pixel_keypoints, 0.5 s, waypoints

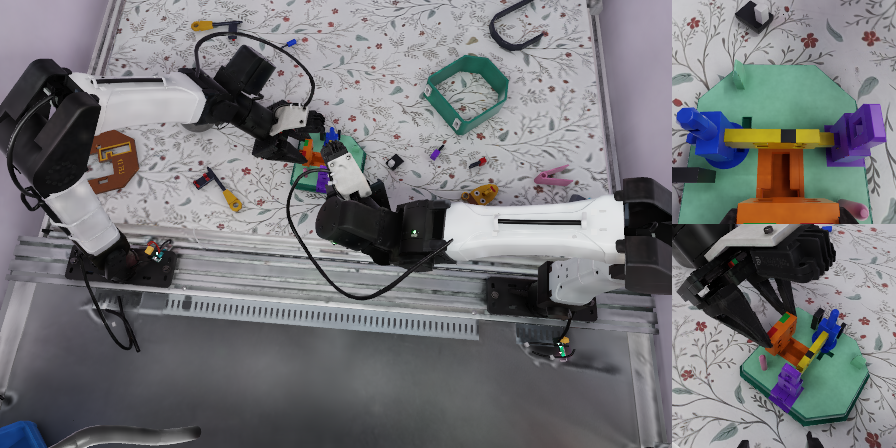R 3 -64 755, -37 -51 78, 89 -44 13, 27. L -65 -147 875, 69 34 64, -17 93 -32, 44. Camera 854, 1 -31 -95

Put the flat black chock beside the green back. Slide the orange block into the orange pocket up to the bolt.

R532497499487454498515434499 L418341502467393509469379493
